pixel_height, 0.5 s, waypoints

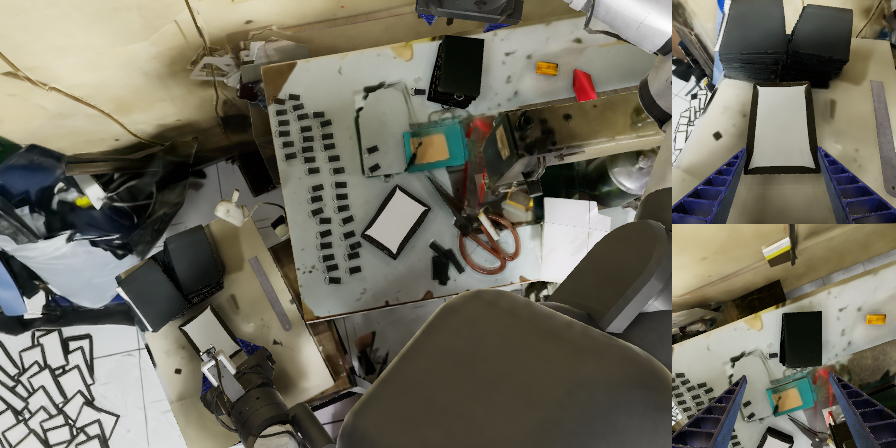R 192 850 501, 2 97 25, 99 1 -13, 84. L -204 1110 -5, -51 65 57, 78 5 63, 72. Camera 1042, 0 98 21, 100 0 0

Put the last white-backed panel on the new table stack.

R459024192500500500501 L228343046501513499490
